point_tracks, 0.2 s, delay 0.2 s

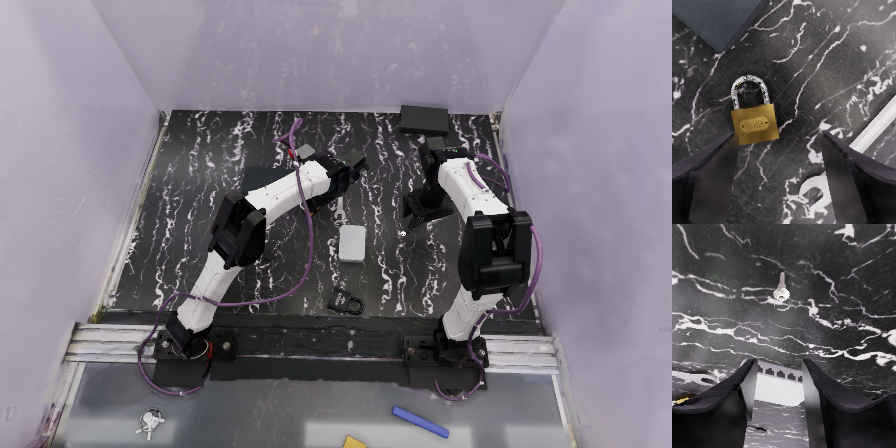R 199 -12 951, 2 43 90, 32 85 -42, 33. L -56 -76 1020, -39 -8 92, 78 -56 28, 60. Camera 929, 0 -46 -89
0: (419.9, 196.5, 0.843)
1: (407.2, 210.9, 0.962)
2: (415.4, 227.9, 0.940)
10: (332.7, 197.9, 0.910)
11: (327.5, 189.6, 1.031)
12: (305.1, 204.8, 1.008)

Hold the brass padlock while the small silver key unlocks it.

0: (419.9, 196.5, 0.843)
1: (407.1, 210.8, 0.962)
2: (415.4, 227.9, 0.940)
10: (330.7, 202.9, 0.920)
11: (319.5, 193.4, 1.037)
12: (300.2, 211.5, 1.010)
